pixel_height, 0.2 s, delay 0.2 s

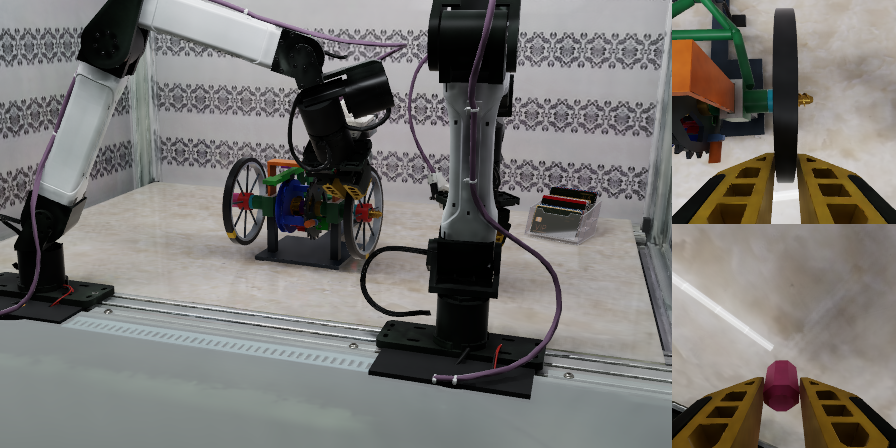R 204 333 1053, 1 100 4, 92 -2 39, 23. L 24 260 1128, 27 81 52, 92 -4 -40, 12. Camera 398, 0 27 96, 100 -1 0

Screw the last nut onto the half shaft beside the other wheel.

R452236083551450495477 L348192138501498502488
